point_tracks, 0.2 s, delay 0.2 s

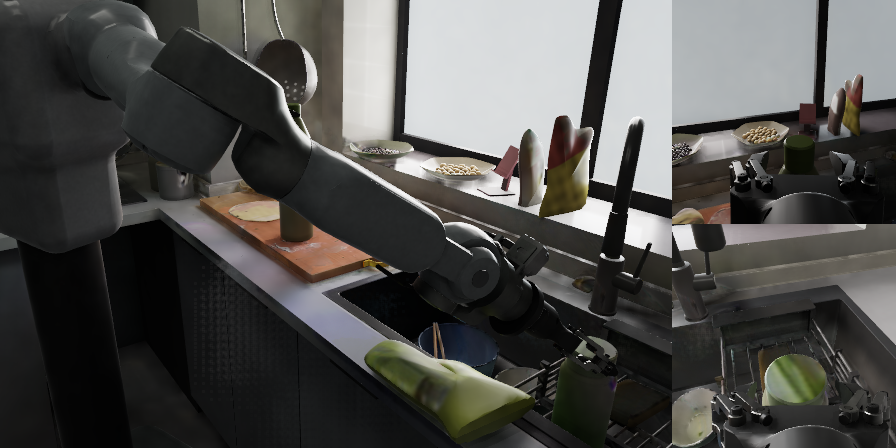R 372 192 813, 74 48 48, 35 33 -87, 88. L -101 -262 1305, 94 12 32, 27 34 -90, 72. Camera 553, 0 -94 -35
0: (544.9, 323.7, 0.756)
1: (564.4, 337.0, 0.860)
2: (620.5, 377.3, 0.766)
10: (242.1, 102.3, 1.266)
11: (297.1, 115.3, 1.264)
12: (289.2, 109.0, 1.347)

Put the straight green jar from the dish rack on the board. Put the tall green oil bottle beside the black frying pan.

0: (548.2, 324.8, 0.761)
1: (579.2, 346.5, 0.844)
2: (608.6, 367.5, 0.794)
10: (244.9, 102.8, 1.268)
11: (297.2, 113.9, 1.290)
12: (294.0, 111.3, 1.324)
